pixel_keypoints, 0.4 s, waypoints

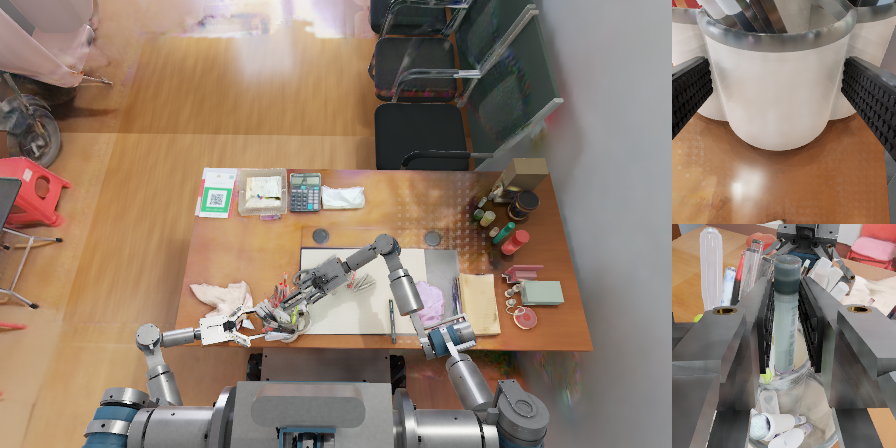R -152 249 1219, -83 54 17, -47 -82 33, 14. L -220 318 1298, 91 -8 41, 26 88 -40, 74. Camera 1365, 0 -41 -91

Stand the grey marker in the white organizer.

R483591503452625505450616501 L397654500435662503432628497
